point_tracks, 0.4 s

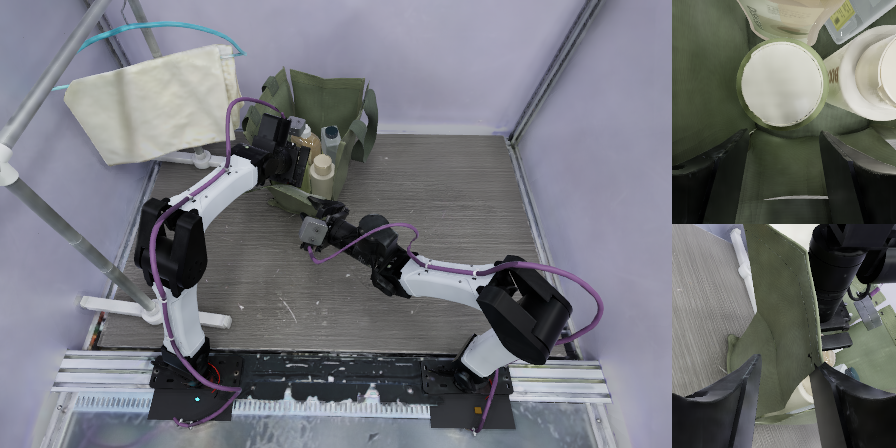R -63 -34 820, -84 -48 27, 39 -86 -32, 39. L -123 -131 990, 21 -17 96, 94 29 -16, 60. Camera 909, 0 -52 -86
0: (353.9, 235.2, 0.788)
1: (302.7, 220.1, 0.829)
2: (312.5, 196.7, 0.810)
10: (272.9, 176.5, 0.874)
11: (303.8, 178.6, 0.983)
12: (275.8, 170.5, 0.996)

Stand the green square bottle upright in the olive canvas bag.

0: (353.9, 235.1, 0.788)
1: (302.6, 220.3, 0.829)
2: (312.5, 196.5, 0.810)
10: (271.4, 162.4, 0.796)
11: (307.0, 159.5, 0.900)
12: (276.4, 151.2, 0.913)
